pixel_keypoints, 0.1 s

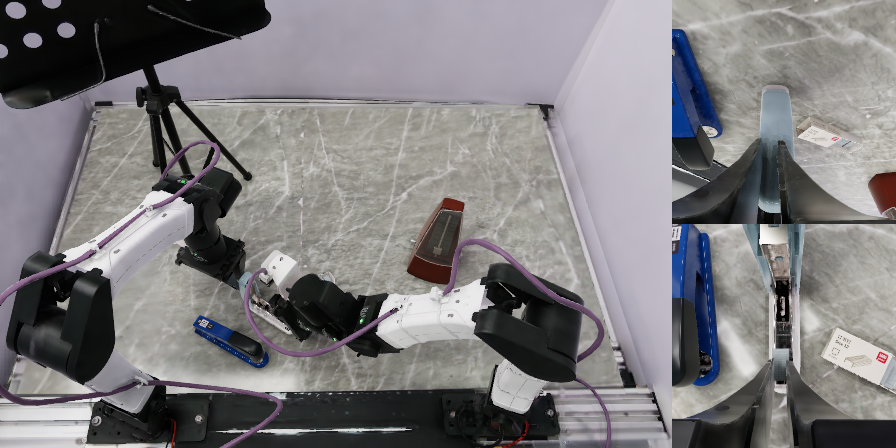R -99 163 946, -70 -9 70, 55 -70 46, 11. L -188 103 945, -2 52 86, 44 -76 47, 13. Camera 952, 2 -53 -85

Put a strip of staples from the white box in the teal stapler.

R491655503442642504450625501 L387537500402574499395592501
